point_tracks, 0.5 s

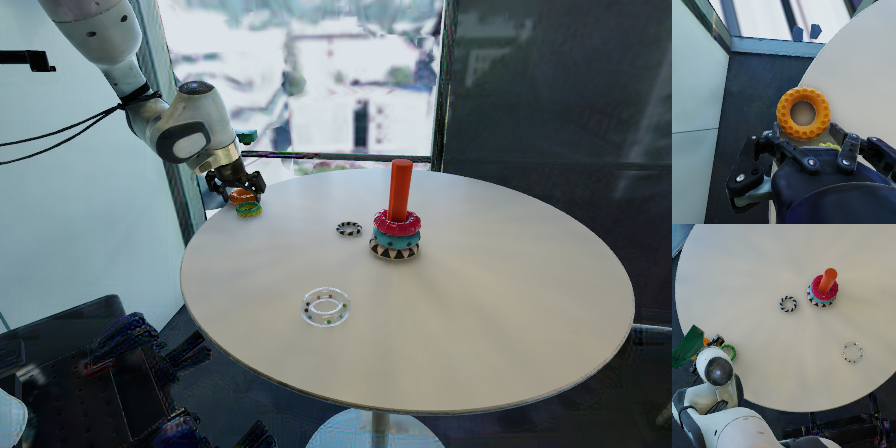R -260 -64 987, 7 62 78, 99 4 -12, 88. Camera 394, -2 -89 -46
0: (230.2, 169.3, 0.893)
1: (224.8, 200.6, 0.993)
2: (262.0, 201.6, 0.980)

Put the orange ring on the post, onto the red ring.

0: (229.8, 170.2, 0.891)
1: (224.6, 201.2, 0.992)
2: (261.8, 202.3, 0.979)
